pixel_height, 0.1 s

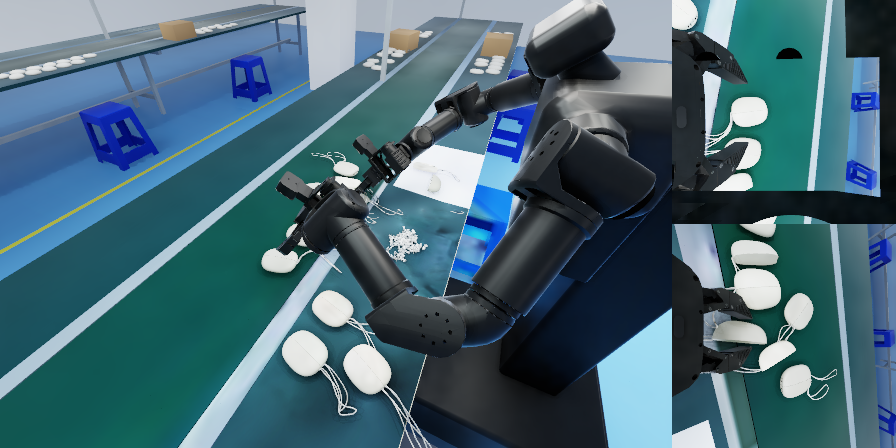R 72 671 907, -43 84 34, 62 0 79, 58. L -136 590 589, -56 81 17, 30 0 95, 108. Camera 696, 0 67 74, 100 0 0

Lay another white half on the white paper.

R355195021500500500501 L287240107500500500500
